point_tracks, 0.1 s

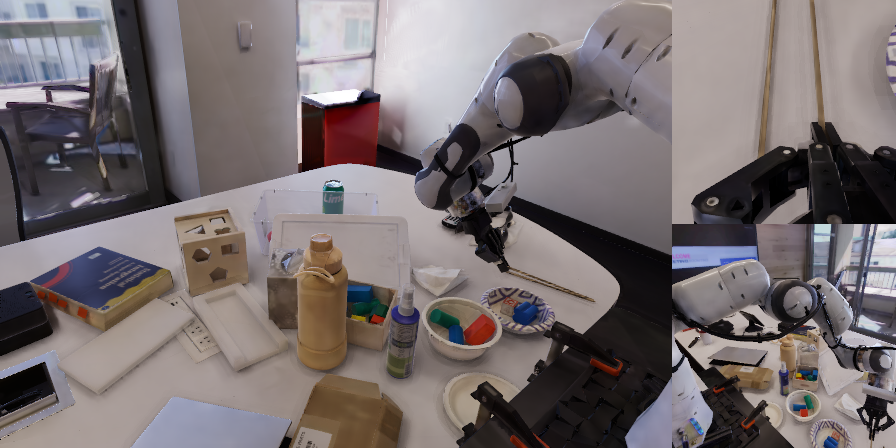R 409 103 1108, 54 84 9, -53 43 -73, 5. Camera 650, 3 -88 -48
0: (478.7, 225.2, 1.096)
1: (505.2, 263.8, 1.117)
2: (502.5, 268.9, 1.099)

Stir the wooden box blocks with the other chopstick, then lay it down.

0: (476.1, 233.2, 1.114)
1: (501.6, 272.1, 1.131)
2: (499.7, 276.0, 1.116)
